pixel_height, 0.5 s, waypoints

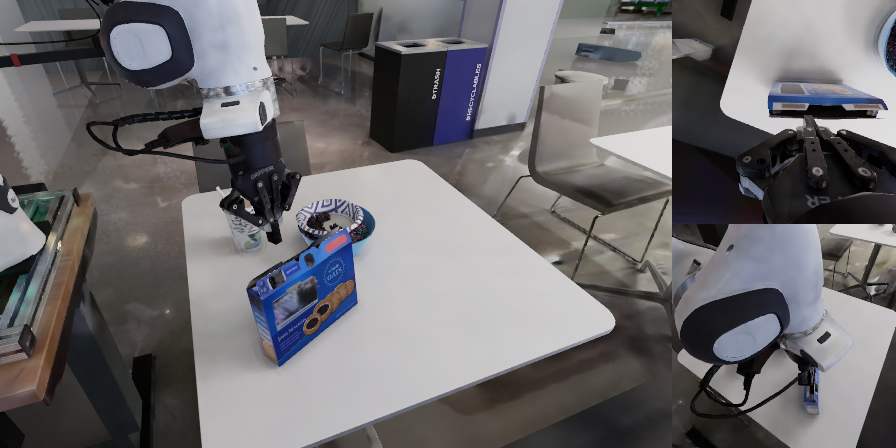R -88 335 447, 14 98 -11, 67 -1 74, 0. Camera 553, 1 57 82, 100 -1 0

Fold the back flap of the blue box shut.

R277249195500502502501
